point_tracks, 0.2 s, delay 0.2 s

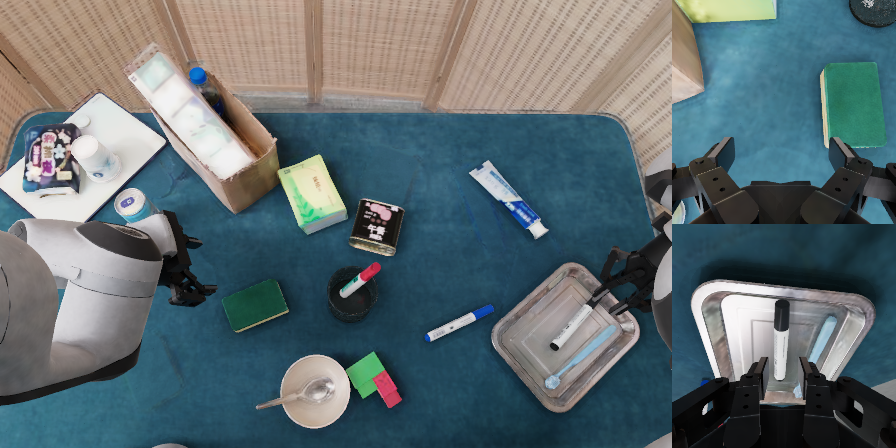R 495 137 804, -39 66 64, 71 66 -25, 28. L -240 78 810, 41 15 90, 39 86 -32, 83. Camera 865, 2 -36 -93
0: (667.9, 259.3, 0.727)
1: (599.0, 290.8, 0.810)
2: (621.8, 309.3, 0.798)
10: (152.5, 262.2, 0.701)
11: (212.6, 292.6, 0.793)
12: (195.6, 241.7, 0.826)

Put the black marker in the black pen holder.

0: (662.8, 261.8, 0.743)
1: (594.6, 292.7, 0.822)
2: (616.6, 311.3, 0.811)
10: (152.6, 262.3, 0.702)
11: (212.7, 292.8, 0.793)
12: (195.7, 241.9, 0.826)
